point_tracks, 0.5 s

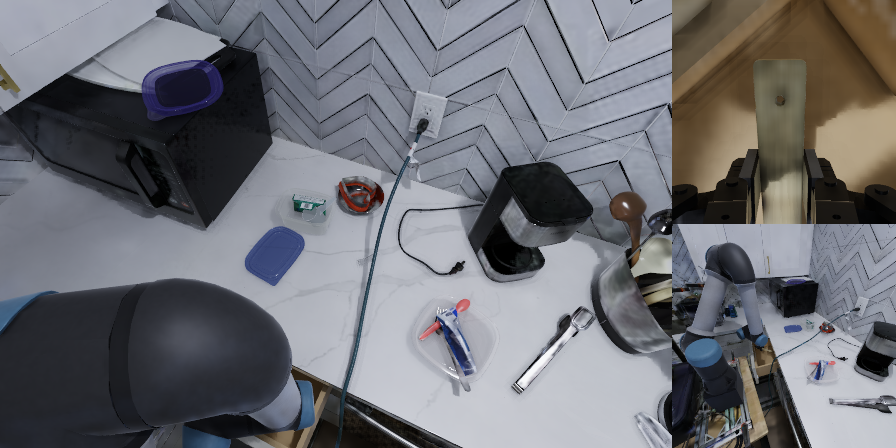R -254 383 884, -8 54 84, -43 -78 46, 21. Camera 827, 0 -59 -81
0: (222.7, 371.4, 0.784)
1: (234.1, 389.8, 0.875)
2: (229.2, 373.5, 0.894)

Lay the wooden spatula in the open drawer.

0: (227.4, 373.8, 0.813)
1: (239.8, 389.8, 0.905)
2: (237.1, 382.3, 0.915)
